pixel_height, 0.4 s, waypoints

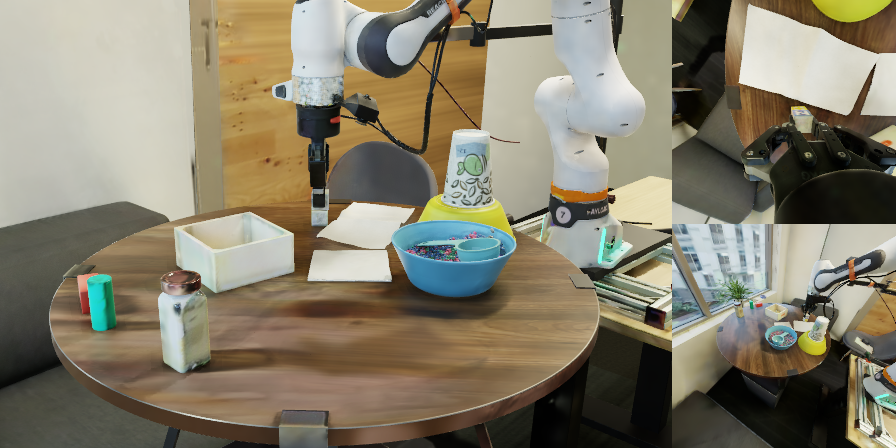R -31 381 1260, 0 100 0, -2 0 -100, 31. Camera 431, 0 32 95, 100 0 0

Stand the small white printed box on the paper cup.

R364131175500508515470
